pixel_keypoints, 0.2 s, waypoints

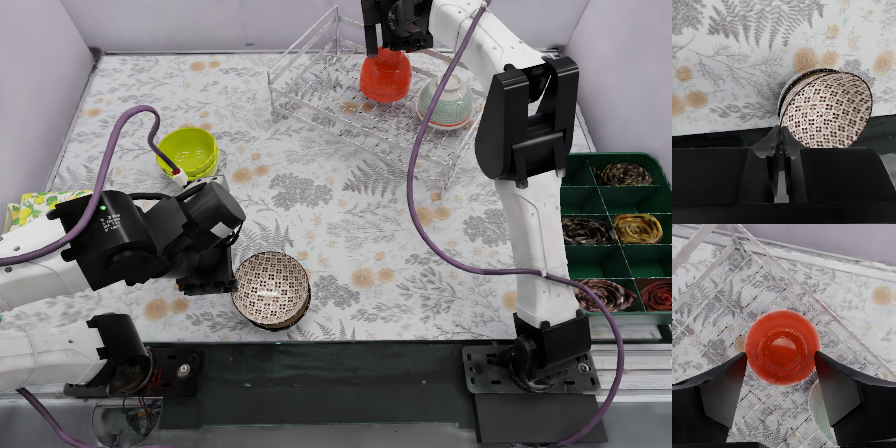R 105 -350 852, -17 -27 95, 98 -17 13, 73. L -158 87 643, 17 12 98, 98 -11 -16, 2. Camera 706, 0 -50 -87

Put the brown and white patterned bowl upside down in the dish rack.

R593199382539209389591204397 L316581393393551393383555401
